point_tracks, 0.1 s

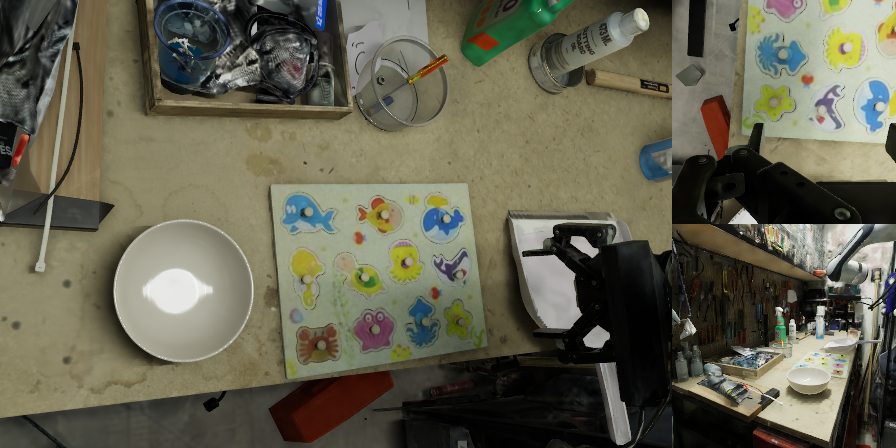R 224 80 773, -65 9 76, -13 -99 0, 88. Camera 715, 48 -14 -87
0: (633.0, 291.8, 0.682)
1: (537.0, 339.7, 0.773)
2: (524.4, 246.4, 0.773)

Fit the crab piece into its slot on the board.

0: (667.3, 269.0, 0.699)
1: (582.8, 322.8, 0.797)
2: (566.0, 233.0, 0.805)
